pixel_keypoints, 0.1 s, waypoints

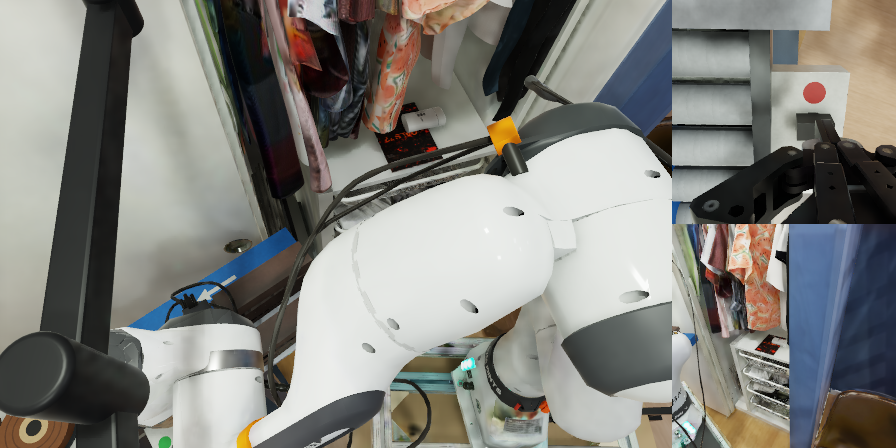R -222 295 726, -3 47 88, 60 71 -37, 0. Camera 968, 0 -45 -89

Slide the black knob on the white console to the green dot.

R356752524372754524380773522
